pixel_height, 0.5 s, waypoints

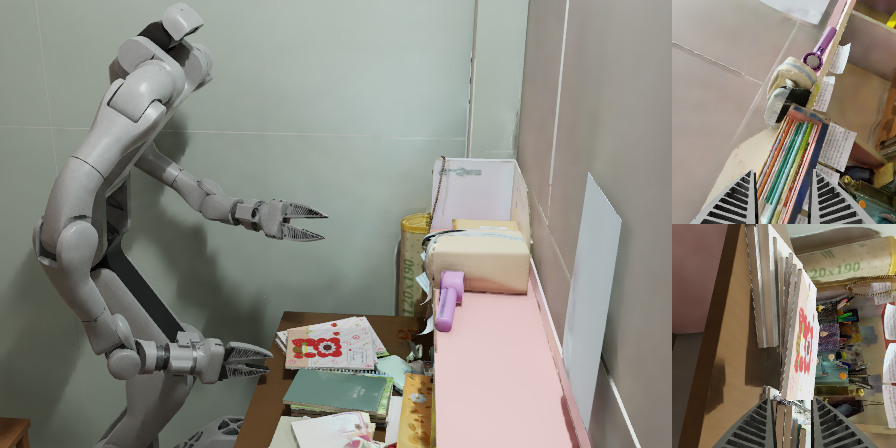R -169 960 1674, 90 25 37, 26 -97 3, 30. L -40 685 1858, 83 -6 -56, -19 91 -37, 44. Camera 1023, 0 34 94, 100 0 0

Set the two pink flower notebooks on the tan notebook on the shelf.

R264366054502503499502 L320227338503501498498
